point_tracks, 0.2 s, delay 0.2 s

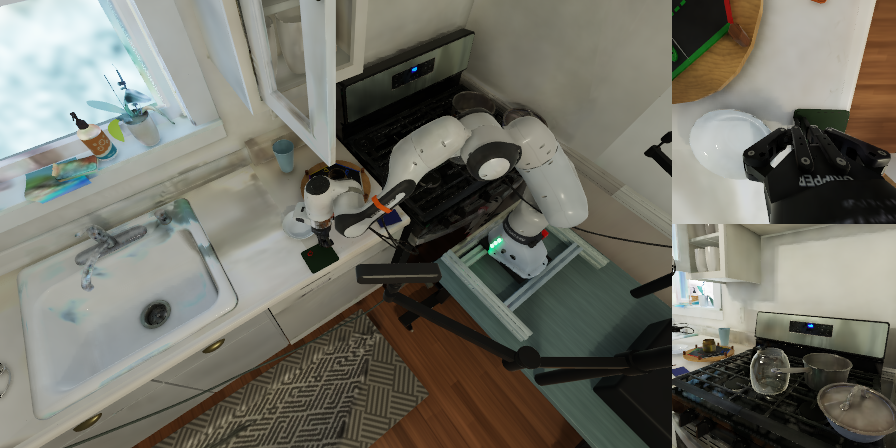R -51 69 1180, 0 52 85, 53 72 -44, 11. Camera 1056, 0 -53 -85
0: (321.1, 226.0, 1.077)
1: (320.3, 239.3, 1.187)
2: (324.5, 245.4, 1.173)

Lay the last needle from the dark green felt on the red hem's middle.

0: (321.5, 221.2, 1.062)
1: (321.6, 236.4, 1.169)
2: (323.9, 240.5, 1.159)
